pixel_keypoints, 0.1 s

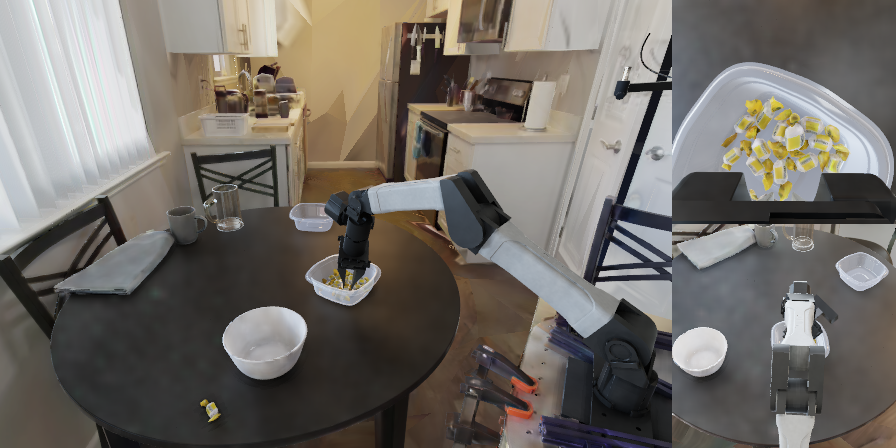R 32 156 934, -11 73 67, 99 14 1, 18. Camera 560, 0 -91 -41

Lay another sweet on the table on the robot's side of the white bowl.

R519548503503594502520598502
